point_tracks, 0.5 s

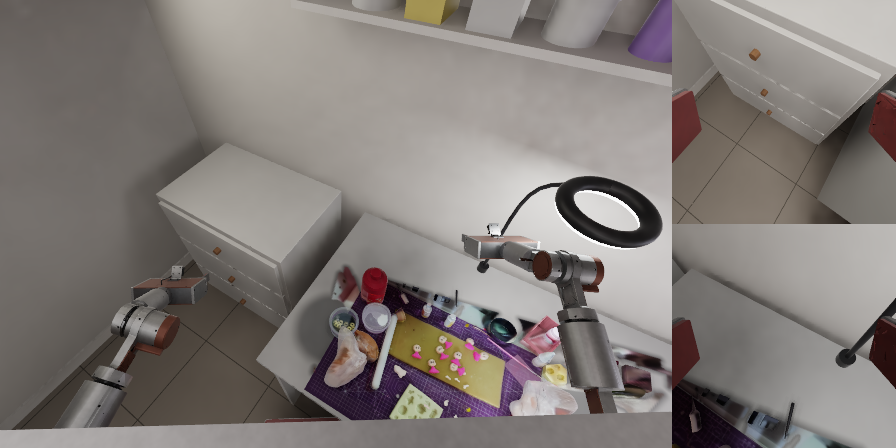R 424 42 942, -1 -15 99, 100 0 1, 84. L -424 158 935, -1 -11 99, 100 -1 1, 84. Base. Camera 1053, -1 -64 -77
0: (501.1, 247.1, 0.823)
1: (462.3, 238.2, 0.941)
2: (497.6, 238.3, 0.942)
10: (170.3, 291.2, 0.816)
11: (208.8, 277.8, 0.936)
12: (173.0, 278.1, 0.935)
base: (0.000, 0.000, 0.000)

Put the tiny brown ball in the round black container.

0: (473.3, 259.2, 0.854)
1: (436.4, 254.6, 0.969)
2: (469.0, 259.3, 0.978)
10: (170.3, 291.3, 0.816)
11: (208.7, 277.9, 0.936)
12: (173.0, 278.1, 0.934)
base: (0.000, 0.000, -0.001)
